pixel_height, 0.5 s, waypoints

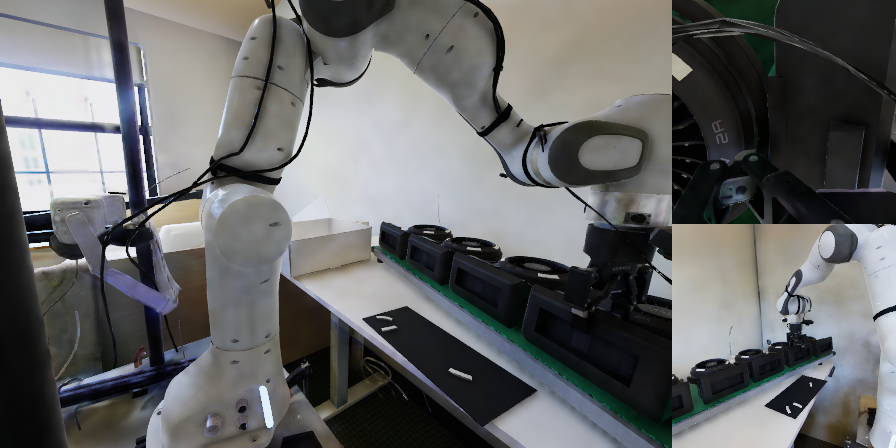R 432 244 401, -2 100 -1, -97 -2 -25, 78. Camera 381, 0 20 98, 100 -1 0

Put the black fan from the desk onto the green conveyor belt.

R604328133501498498486
